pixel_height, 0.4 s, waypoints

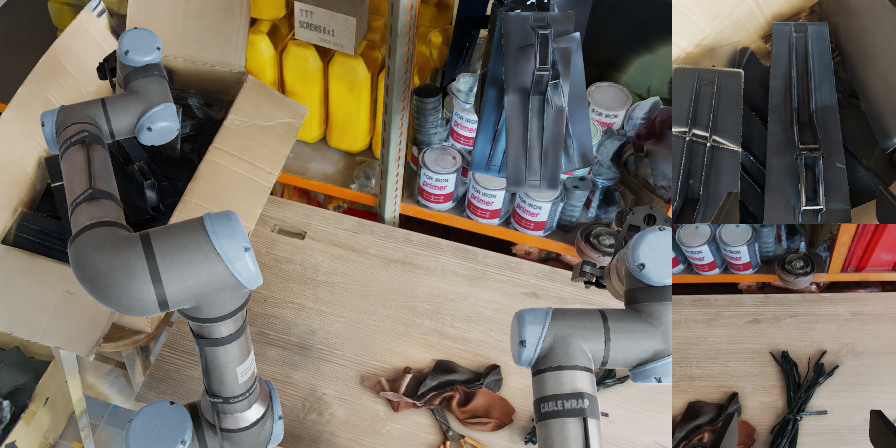R 447 1088 776, 15 88 46, 95 0 -31, 87. L -412 1192 1226, -25 94 24, 85 8 53, 87. Camera 1513, 0 77 64, 100 0 0

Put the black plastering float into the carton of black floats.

done
